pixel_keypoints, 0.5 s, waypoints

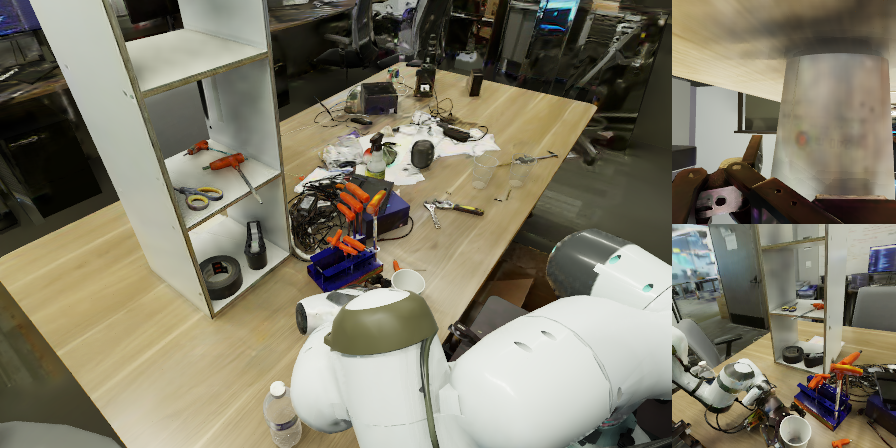R 194 185 1019, 78 -3 62, -54 -54 65, 81. Camera 855, 0 -76 -65

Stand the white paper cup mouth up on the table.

R530620483575628488552593483
